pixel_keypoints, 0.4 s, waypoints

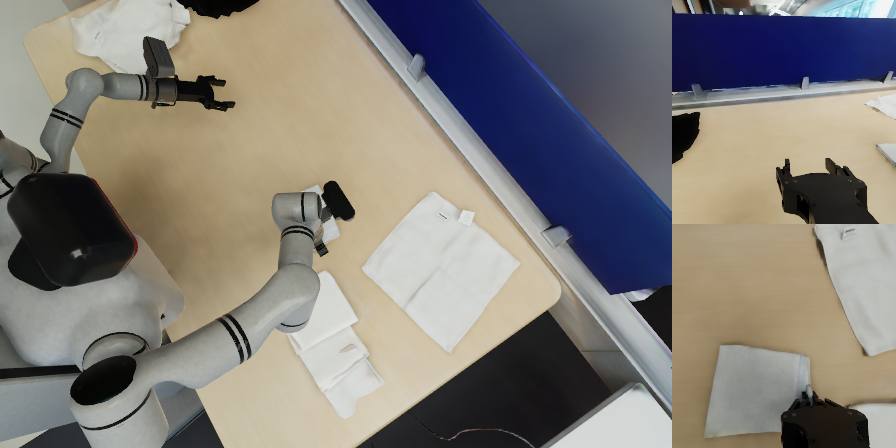R -48 54 1086, 6 27 96, 53 81 -26, 9. L -290 -338 1075, 73 -15 67, 41 88 -25, 64. Camera 1069, 0 -30 -96

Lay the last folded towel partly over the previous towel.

R477502469480516472484526474
